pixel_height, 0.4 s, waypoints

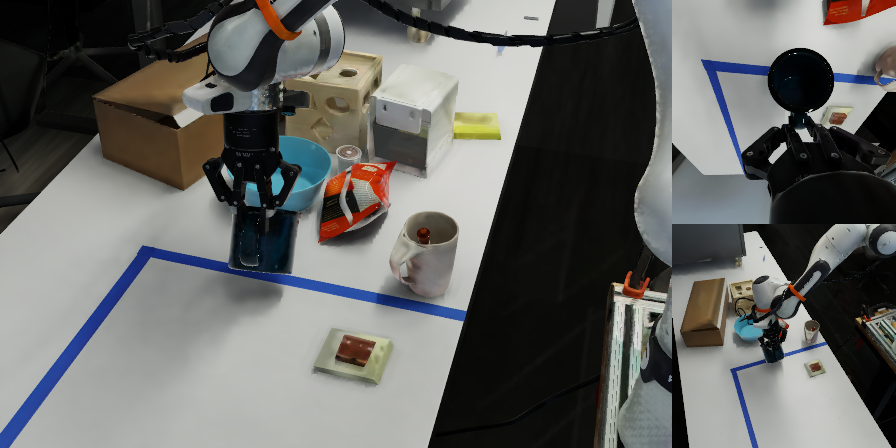R -118 782 1048, -2 96 -29, 98 -4 -21, 26. Camera 920, 0 60 80, 100 0 0

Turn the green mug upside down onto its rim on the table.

R222223154458518516475
